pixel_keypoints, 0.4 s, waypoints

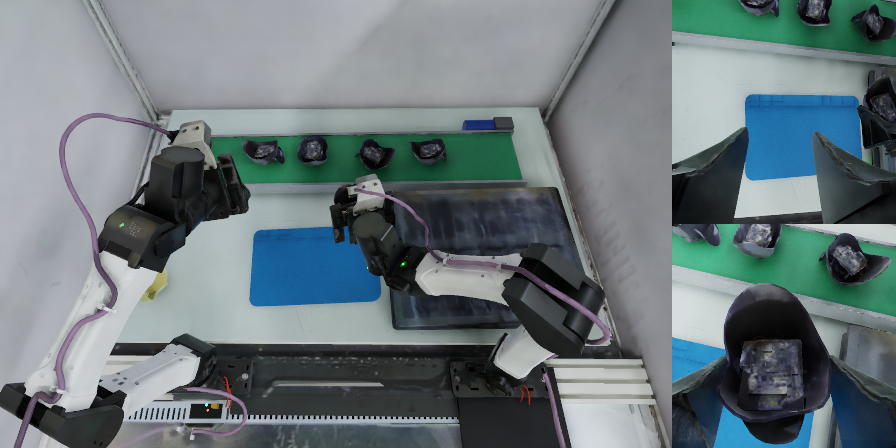R 43 -29 942, -25 -67 70, 96 -26 10, 76. L -190 -55 782, 15 -44 89, 97 -13 -22, 51. Camera 950, -2 -50 -86

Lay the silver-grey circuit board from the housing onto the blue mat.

R520567491477522483511498491 L372500561414469566378484561
